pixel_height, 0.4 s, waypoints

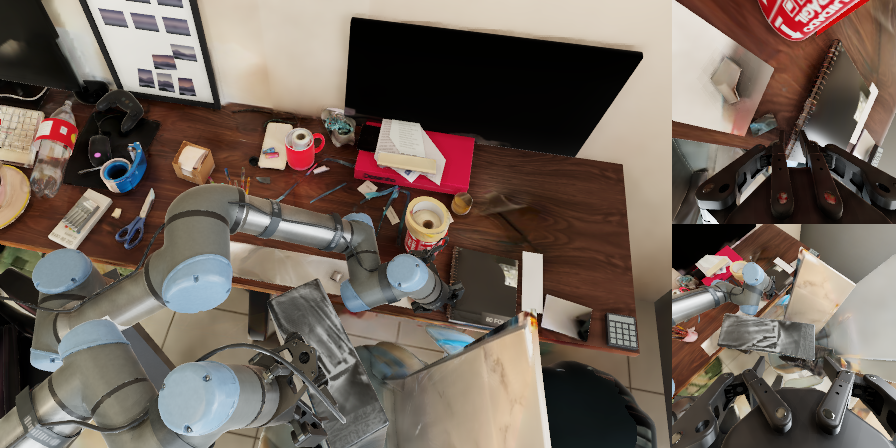R -41 885 210, 36 91 22, 54 -1 -84, 87. L 282 1303 536, 44 89 14, 85 -46 26, 26. Camera 1326, 0 86 51, 100 0 0

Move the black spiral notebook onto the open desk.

R308396440500500500501 L447313022499505501499
